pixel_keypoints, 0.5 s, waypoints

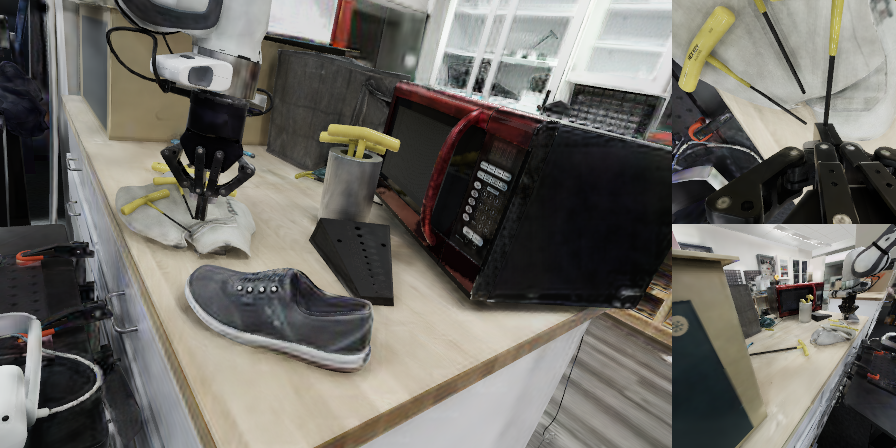R -196 -20 579, -26 92 30, 96 20 21, 3. Camera 307, 18 -91 -38

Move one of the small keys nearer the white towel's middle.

R388377519366494514379496514
